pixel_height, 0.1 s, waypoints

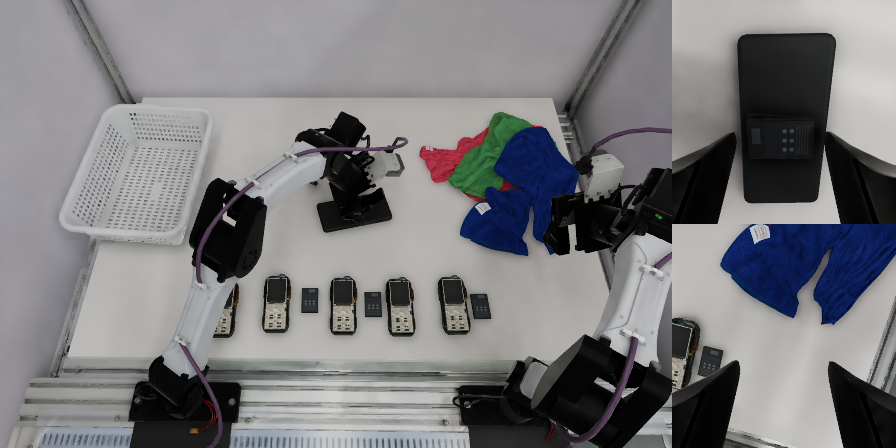R 408 775 437, -19 72 67, 97 2 26, 70. L 33 924 596, 49 86 12, 25 -1 -97, 70. Camera 964, -1 86 50, 100 1 0

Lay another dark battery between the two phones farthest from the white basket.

R566230188501501500501 L355202040500500500474
